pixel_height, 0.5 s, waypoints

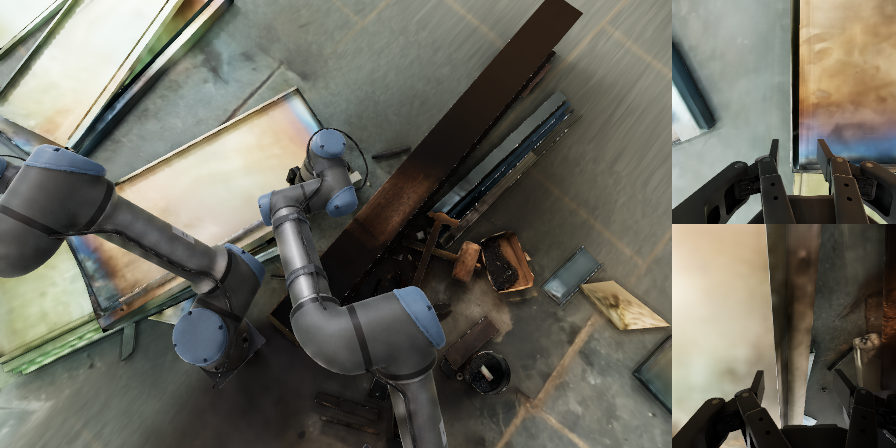R -101 1358 424, -29 94 -19, 52 -1 -85, 70. L -791 1406 435, 4 100 2, 52 -1 -86, 40. Camera 1511, 0 97 26, 100 0 0

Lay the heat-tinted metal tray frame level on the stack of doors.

R298200188500502500499 L057202137500500501499
